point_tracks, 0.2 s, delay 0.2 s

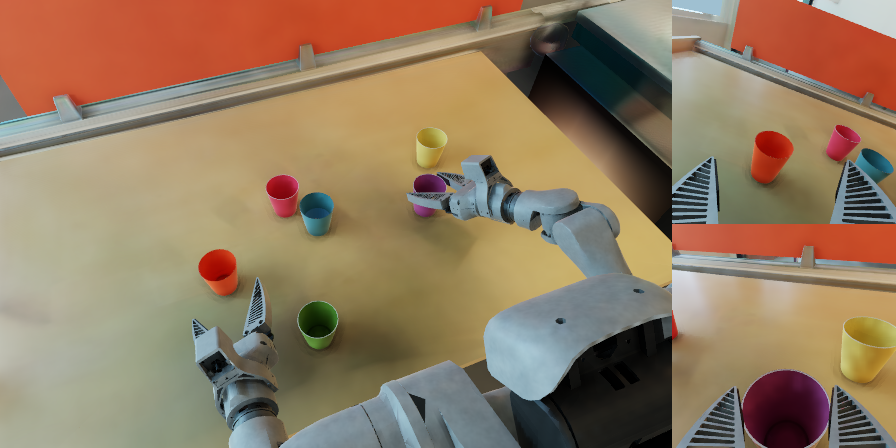R 214 -87 1093, -54 -21 82, 77 -51 38, 90. L -187 141 811, -32 -48 82, 84 -54 1, 119. Camera 903, 0 -60 -80
0: (465.8, 195.1, 0.995)
1: (410.1, 198.2, 1.072)
2: (442.9, 175.9, 1.113)
10: (239.3, 353.3, 0.713)
11: (262.4, 283.0, 0.811)
12: (195.3, 326.5, 0.810)

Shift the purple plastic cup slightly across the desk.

0: (462.9, 202.6, 0.958)
1: (412.0, 200.6, 1.043)
2: (433.4, 185.9, 1.069)
10: (239.3, 353.3, 0.713)
11: (262.3, 283.0, 0.811)
12: (195.4, 326.4, 0.810)
